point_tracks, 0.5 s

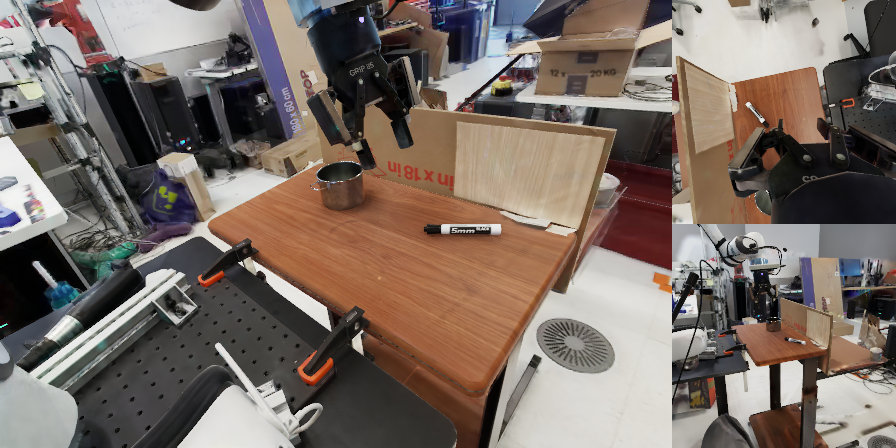R 66 -91 440, 40 87 28, -77 49 -42, 63. Camera 361, -13 -83 -54
0: (351.4, 56.3, 0.406)
1: (410.2, 139.7, 0.457)
2: (364.0, 165.8, 0.423)

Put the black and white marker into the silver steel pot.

0: (378.2, 91.4, 0.460)
1: (425.4, 158.3, 0.523)
2: (402.9, 184.0, 0.473)
